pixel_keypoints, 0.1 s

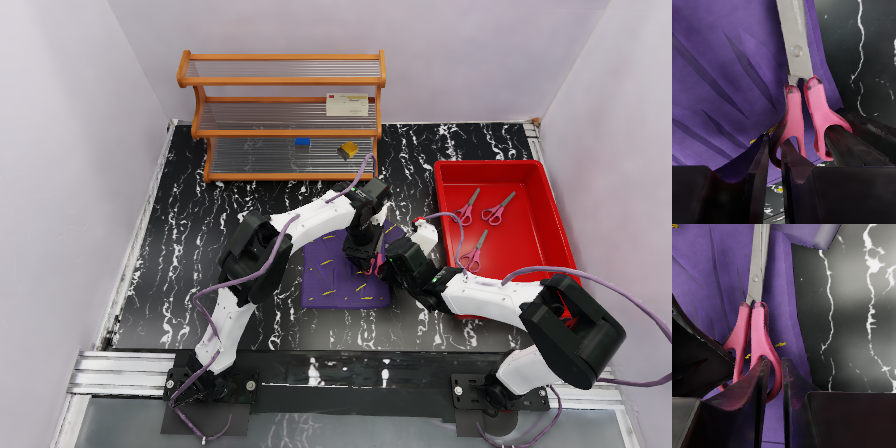R 121 107 992, -20 -25 95, 89 35 28, 10. L 71 100 1001, 26 50 83, 90 19 -40, 9. Camera 947, -1 -51 -86

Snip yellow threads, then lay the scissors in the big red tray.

R562593497543560499549564496 L519531489532562497524559492
